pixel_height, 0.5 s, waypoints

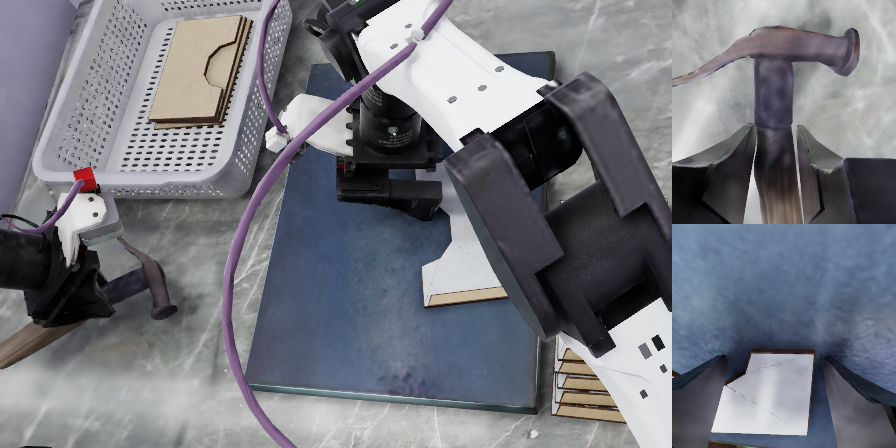R -120 677 414, -30 95 -3, 0 3 100, 71. L -477 658 322, 45 87 18, 42 -3 -90, 30. Camera 717, -26 84 47, 95 30 0

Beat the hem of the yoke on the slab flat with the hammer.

R416183036502499500501 L118311038485503489470
